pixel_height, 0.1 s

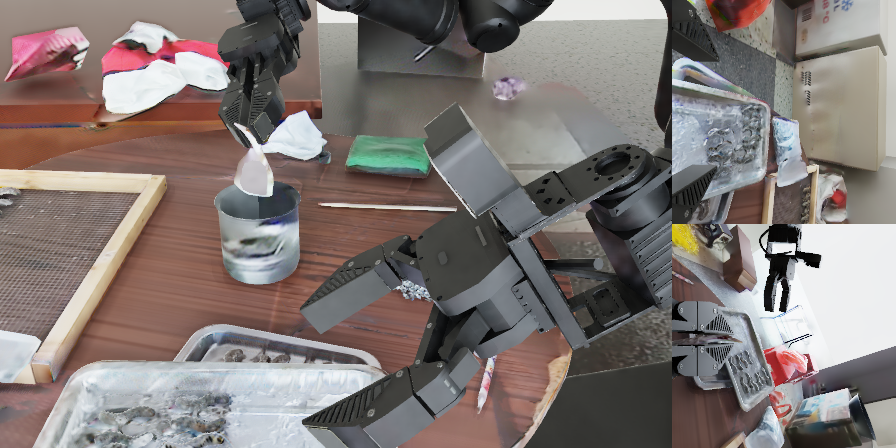R -92 285 699, 1 30 -95, -93 35 10, 10. L -30 335 364, -82 57 -4, -6 0 100, 108. Camera 487, 0 50 87, 100 0 0

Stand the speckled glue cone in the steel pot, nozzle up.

R251137191500500500490
